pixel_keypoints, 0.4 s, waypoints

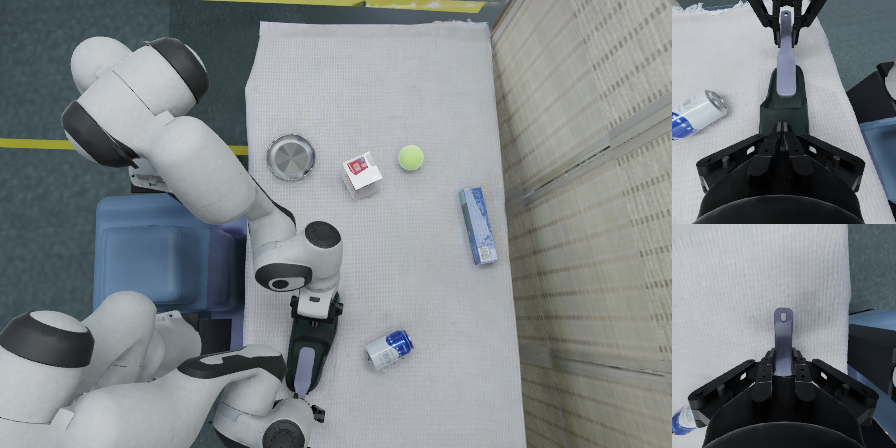R -89 432 1100, 0 20 98, -99 -15 3, 24. L -50 233 1131, -7 65 75, -99 -15 3, 1. Camera 1243, -1 -19 -98

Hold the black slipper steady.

R459776520468763518460761518 L481602514477640513482641513
